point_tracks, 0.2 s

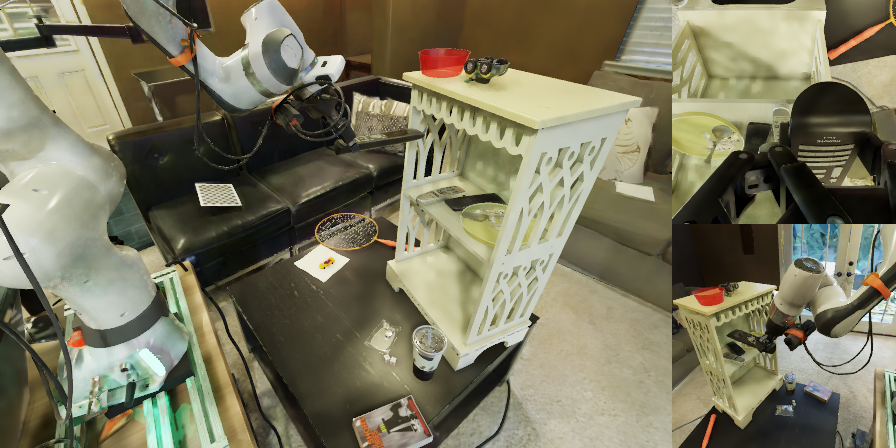R 35 -196 808, 53 58 62, -36 -51 78, 51. Camera 925, -4 -81 -58
0: (323.4, 105.6, 0.733)
1: (356.1, 149.4, 0.780)
2: (344.7, 140.3, 0.836)

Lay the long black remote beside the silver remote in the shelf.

0: (342.7, 115.9, 0.779)
1: (367.5, 154.1, 0.846)
2: (362.3, 149.7, 0.869)
